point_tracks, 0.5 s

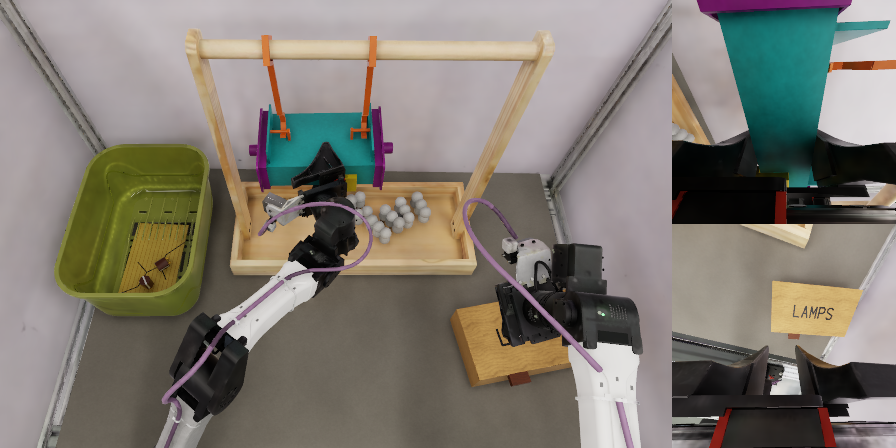R 315 176 826, -11 11 99, 97 -22 13, 43. L -24 -128 945, -37 -81 44, 1 -48 -88, 64. Camera 1050, 1 -50 -86
0: (557.2, 334.1, 0.707)
1: (501.0, 330.5, 0.822)
2: (534.5, 321.2, 0.830)
10: (347.1, 208.0, 0.892)
11: (323.6, 146.3, 0.908)
12: (324.2, 171.8, 0.982)

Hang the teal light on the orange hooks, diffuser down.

0: (557.2, 334.3, 0.707)
1: (500.8, 330.5, 0.822)
2: (534.8, 321.1, 0.830)
10: (347.4, 219.3, 0.883)
11: (324.9, 163.1, 0.919)
12: (324.7, 176.1, 0.956)
